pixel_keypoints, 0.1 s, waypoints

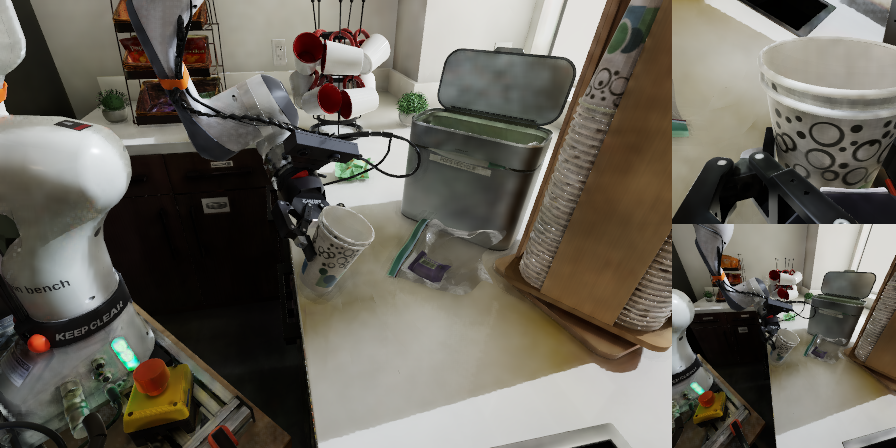R -7 49 561, 40 79 -46, -76 0 -65, 75. Camera 419, 0 -84 -55

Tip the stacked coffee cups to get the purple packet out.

R467457496505550507481530478
